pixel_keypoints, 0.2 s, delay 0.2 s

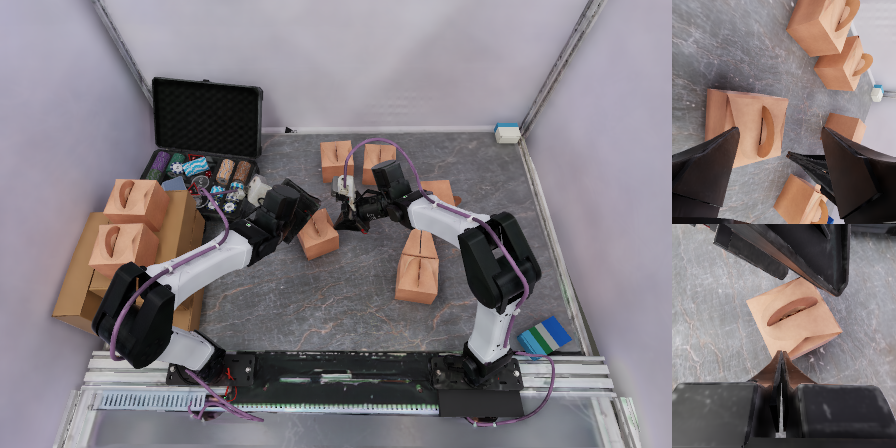R 2 3 964, -88 21 42, 4 -86 51, 0. L -77 -28 951, 15 -37 92, 61 -69 -38, 84. Camera 952, -2 -50 -87

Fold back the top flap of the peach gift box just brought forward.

R543491514500511512500501511 L457517507482465505457511508
